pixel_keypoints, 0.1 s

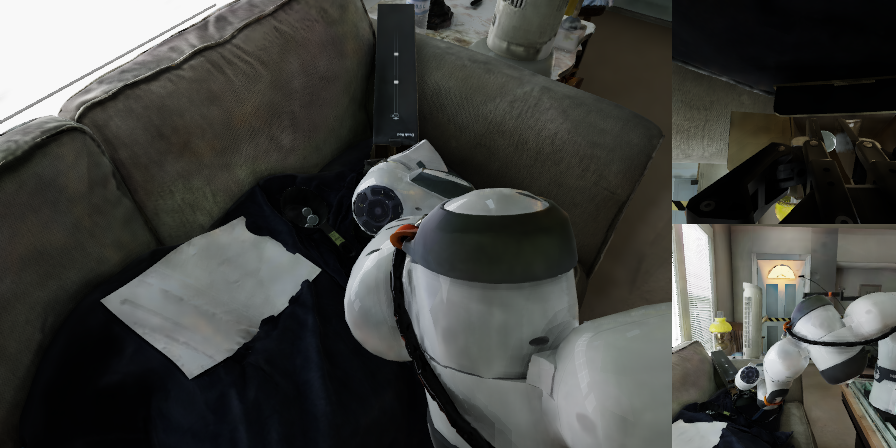R 131 -112 1032, 22 -27 94, -96 -20 17, 17. Camera 818, 0 -67 -74

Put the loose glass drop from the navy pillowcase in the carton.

R560420514572406514562403511
